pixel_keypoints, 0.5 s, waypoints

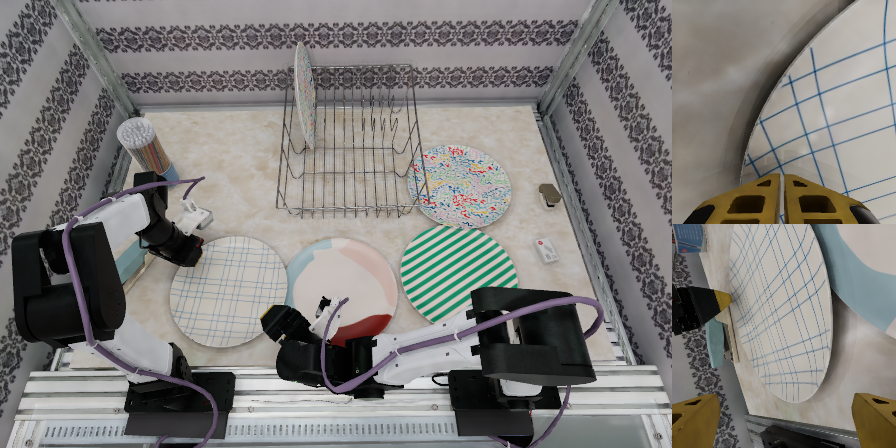R -107 196 772, -62 -21 76, 44 71 55, 66. L -319 76 902, 13 43 89, 91 31 -28, 0. Camera 849, -1 -50 -87

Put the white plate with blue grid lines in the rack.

R473691513423626504447667510 L332522521363554521355549520
